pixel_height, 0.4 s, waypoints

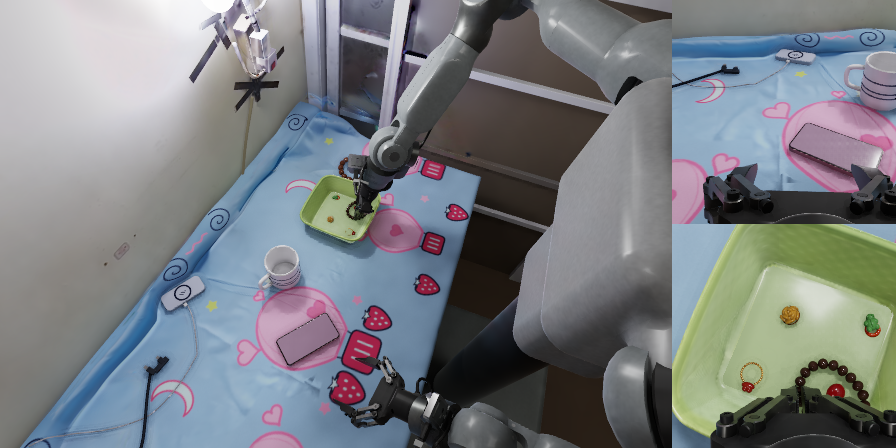R 61 967 617, -21 98 2, 6 0 100, 6. L 26 851 161, -71 57 42, 51 0 86, 89. Camera 979, 0 85 52, 100 -1 0

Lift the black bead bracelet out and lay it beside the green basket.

R357214031500500500494
